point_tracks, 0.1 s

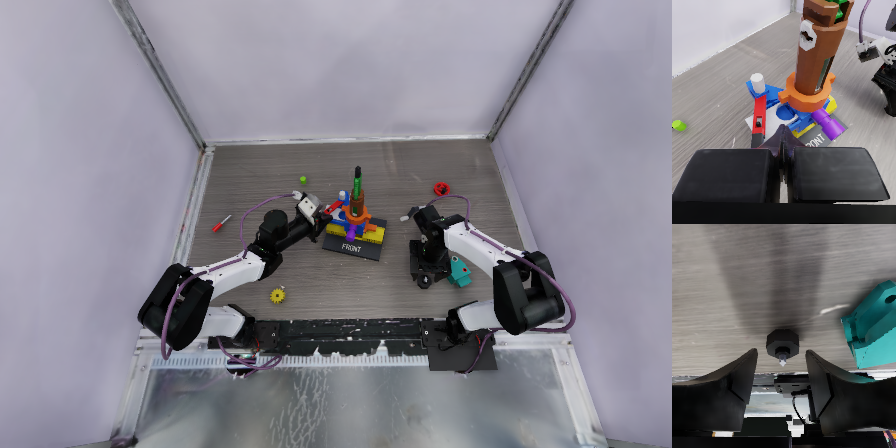R 271 159 959, 2 47 88, 100 4 -5, 60. L -20 -19 922, 77 -49 42, 64 66 -40, 0. Camera 956, -3 -49 -87
0: (435.4, 261.9, 0.853)
1: (412.0, 275.8, 0.960)
2: (438.8, 276.9, 0.957)
10: (295.3, 238.1, 0.872)
11: (331.2, 219.6, 0.919)
12: (326.9, 215.1, 0.926)

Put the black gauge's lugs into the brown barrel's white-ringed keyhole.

0: (435.1, 264.2, 0.860)
1: (412.0, 278.3, 0.967)
2: (438.4, 279.0, 0.964)
